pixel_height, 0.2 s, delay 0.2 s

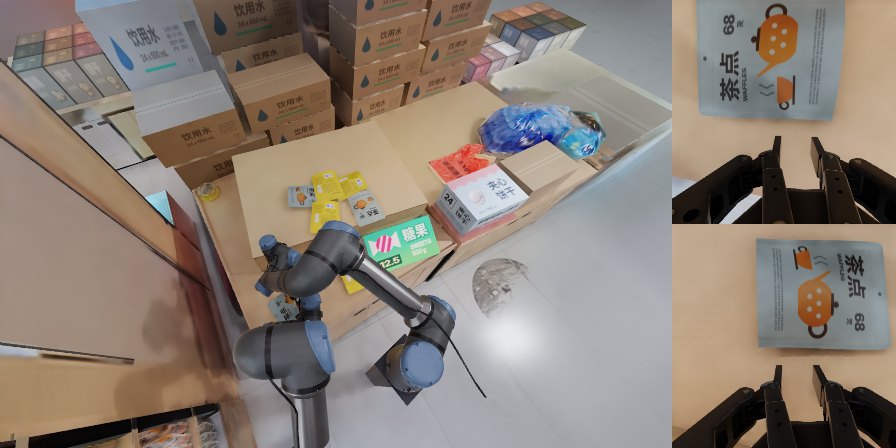R -263 1321 451, 12 96 -25, -80 -6 -60, 33. L -139 1322 297, -14 99 7, 76 6 65, 32. Camera 1376, 0 86 51, 100 0 0

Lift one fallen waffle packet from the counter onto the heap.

R288285023501501501499 L307312019501501501499
